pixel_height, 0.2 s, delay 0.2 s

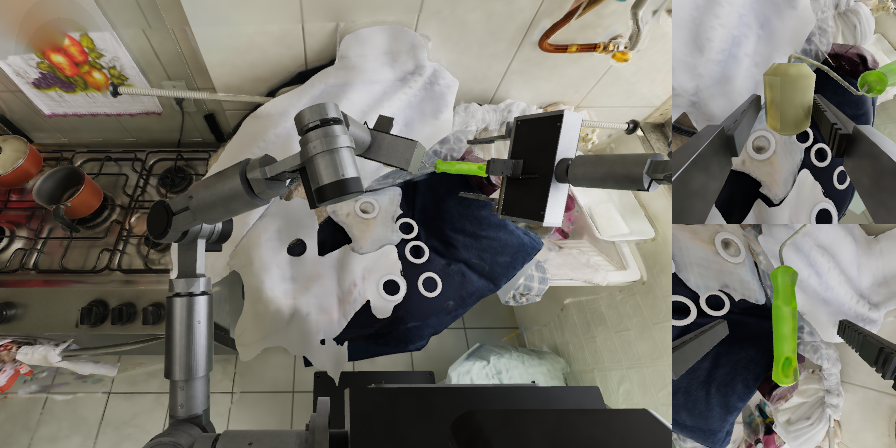R 255 487 377, -38 72 58, 9 -59 80, 92. L 107 488 410, 41 77 49, 87 -15 -48, 40. Camera 893, 0 88 47, 100 0 0

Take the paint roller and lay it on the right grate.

R477169419500500500500 L391156404500500500490
